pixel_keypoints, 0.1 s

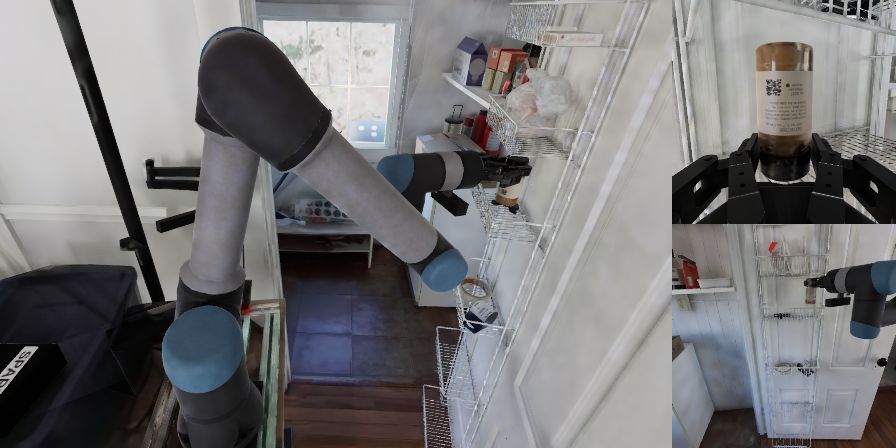R 371 -120 732, 94 -11 31, -32 -50 80, 43. Camera 672, 2 -85 -53

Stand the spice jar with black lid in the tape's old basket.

R639428504690426526682420482
